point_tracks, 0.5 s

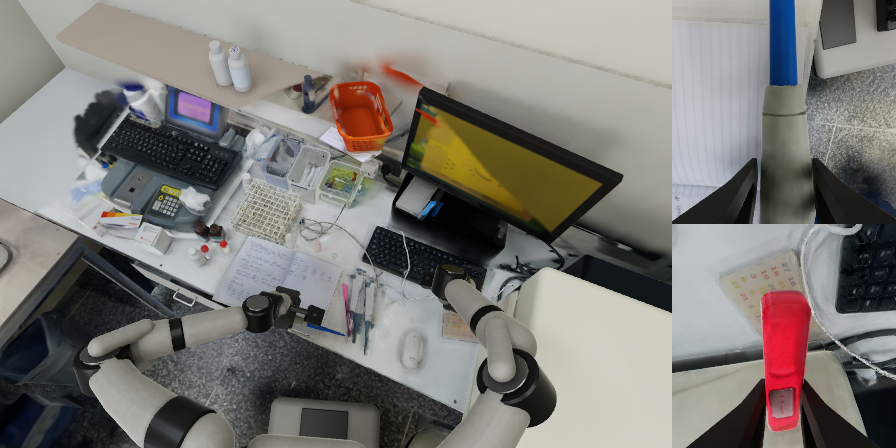R 339 220 1013, 32 56 77, 52 -78 35, 21. L -130 255 1053, 8 50 86, -28 84 -46, 34. Camera 1128, 1 -48 -88
0: (462.1, 288.3, 0.921)
1: (462.0, 314.6, 1.006)
2: (468.2, 301.3, 1.020)
10: (279.6, 303.1, 0.950)
11: (285.2, 326.9, 1.041)
12: (291.9, 307.9, 1.066)

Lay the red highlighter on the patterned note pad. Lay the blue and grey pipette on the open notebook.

0: (461.6, 292.6, 0.942)
1: (463.0, 314.5, 1.031)
2: (466.0, 308.1, 1.038)
10: (273.8, 298.4, 0.956)
11: (282.9, 316.2, 1.055)
12: (284.7, 309.2, 1.065)
